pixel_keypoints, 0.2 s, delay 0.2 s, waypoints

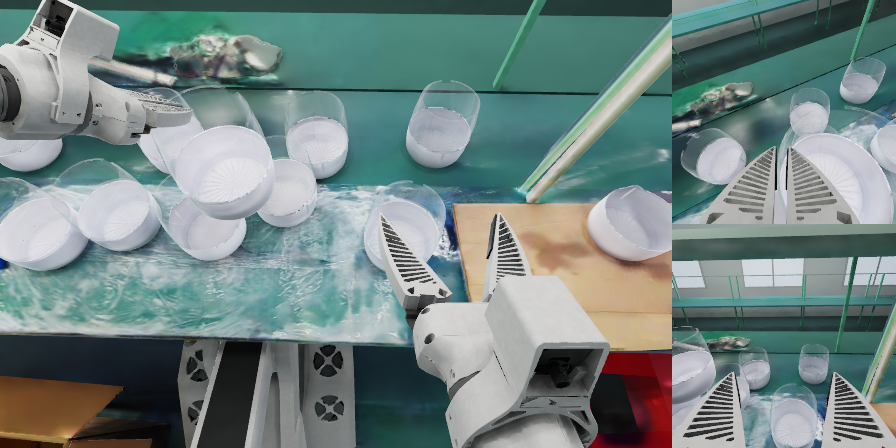R 116 1 375, -1 -67 75, 100 0 1, 119. L -245 -175 526, 25 -23 94, 88 46 -12, 13. Base. Camera 747, -1 -46 -89

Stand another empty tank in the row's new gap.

R637642498 L312344476382358480372349478 B500500500
